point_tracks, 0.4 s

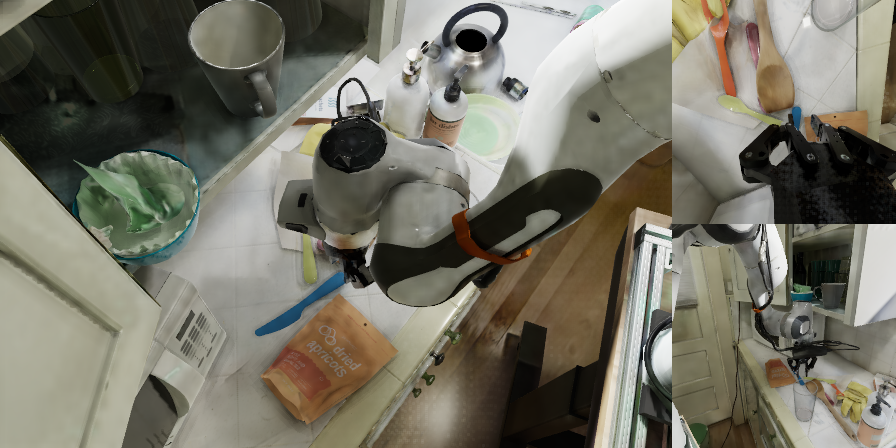R 11 68 872, -2 43 90, 55 76 -35, 38. Camera 870, 0 -45 -89
0: (345.4, 235.8, 0.763)
1: (333.1, 252.8, 0.882)
2: (353.3, 281.2, 0.861)

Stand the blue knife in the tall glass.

0: (339.2, 234.9, 0.772)
1: (329.0, 254.2, 0.890)
2: (350.4, 281.1, 0.868)
